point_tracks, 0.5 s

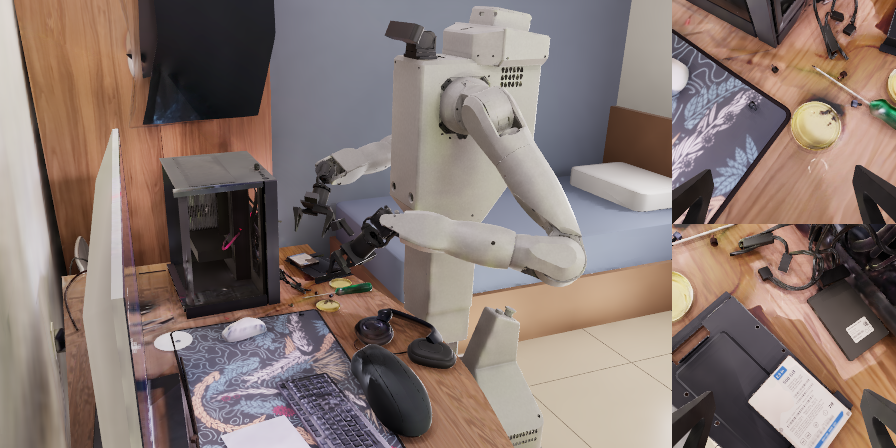R -85 24 2157, -26 93 -24, -95 -21 22, 89. L 11 122 1807, -56 59 58, 58 -23 79, 85. Camera 883, 0 -94 -34
0: (319.5, 197.2, 2.186)
1: (325.7, 234.8, 2.145)
2: (294.1, 227.8, 2.169)
10: (365.8, 243.4, 1.737)
11: (350.8, 263.2, 1.849)
12: (328.8, 274.1, 1.766)

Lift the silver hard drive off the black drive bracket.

0: (310.4, 204.0, 2.182)
1: (326.3, 240.3, 2.197)
2: (293.7, 240.4, 2.174)
10: (355.1, 235.9, 1.772)
11: (355.6, 263.8, 1.871)
12: (328.9, 266.3, 1.834)
